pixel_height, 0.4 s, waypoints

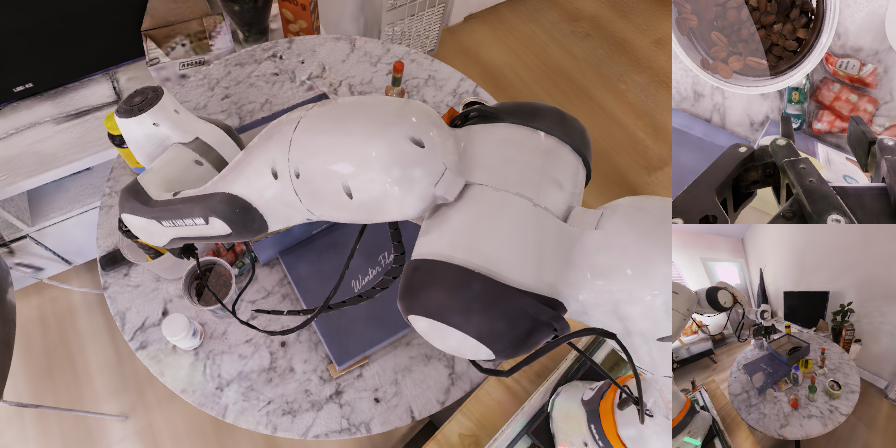R -232 766 350, 8 99 -13, -77 14 62, 42. Camera 884, -1 89 45, 100 1 0

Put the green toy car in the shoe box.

R235257052505503499499
